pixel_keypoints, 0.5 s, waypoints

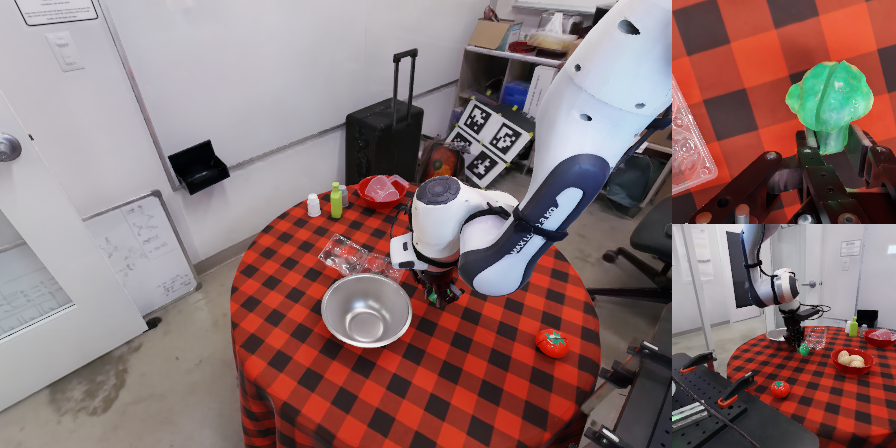R 225 172 812, 18 67 72, 65 47 -59, 27. Camera 699, -4 -78 -63

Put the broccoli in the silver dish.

R599544451594590446602598464
